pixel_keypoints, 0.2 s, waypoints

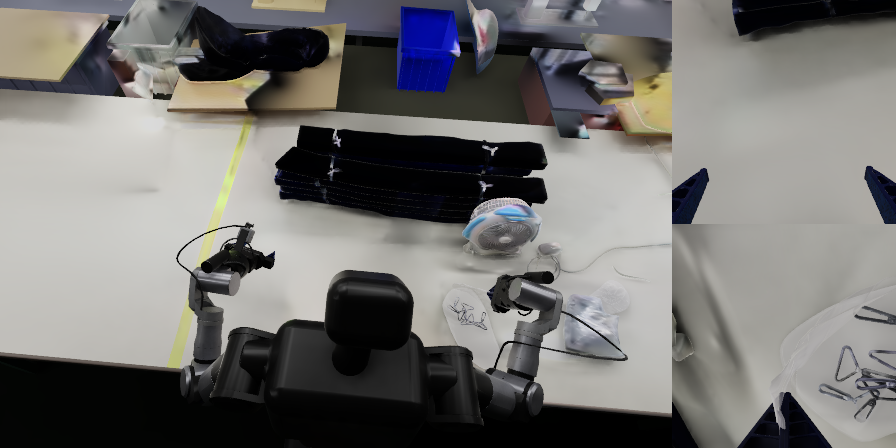R 529 239 1323, 2 16 99, -32 94 -15, 2. L -260 81 1305, 27 -30 91, 94 30 -17, 103. Camera 1343, 1 -55 -84

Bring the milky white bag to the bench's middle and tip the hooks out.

R669596500653597499653601499
